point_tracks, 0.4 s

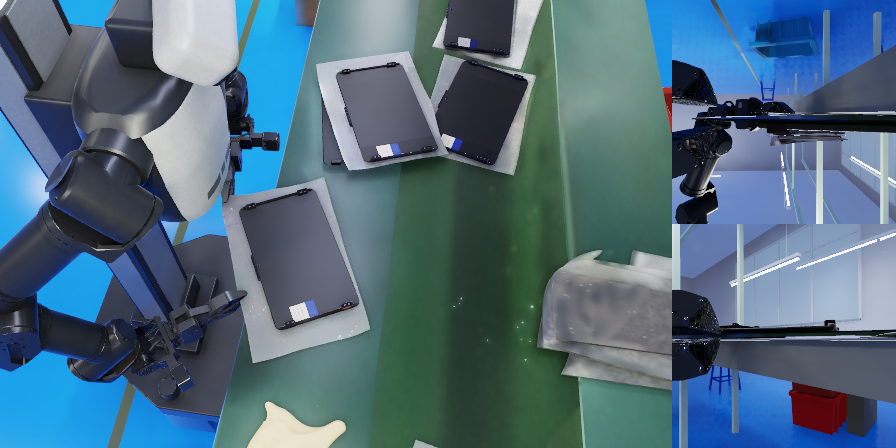R -212 162 1358, 85 -44 27, 0 53 85, 3. L -276 -58 1494, 2 85 -53, 0 -53 -85, 18. Camera 1242, 0 -53 -85
0: (194.1, 321.0, 1.325)
1: (241.9, 293.2, 1.348)
2: (243.2, 297.5, 1.368)
10: (229.4, 162.8, 1.557)
11: (224.6, 196.6, 1.478)
12: (227.0, 205.2, 1.510)

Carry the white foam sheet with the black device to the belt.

0: (188.0, 314.3, 1.333)
1: (237.4, 290.3, 1.353)
2: (238.6, 294.1, 1.370)
10: (222.7, 167.0, 1.550)
11: (227.9, 200.3, 1.472)
12: (230.2, 208.8, 1.505)
